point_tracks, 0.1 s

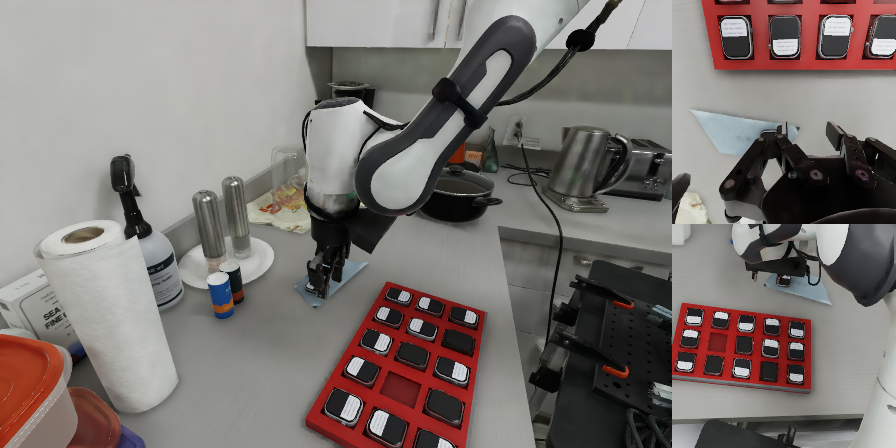R -12 121 634, -4 87 49, -45 42 -79, 55. Camera 483, 2 -88 -48
0: (331.5, 233.1, 0.575)
1: (338.4, 275.5, 0.664)
2: (320.2, 297.7, 0.604)

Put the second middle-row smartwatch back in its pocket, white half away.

0: (322.3, 223.1, 0.617)
1: (331.0, 264.6, 0.704)
2: (313.4, 284.3, 0.645)
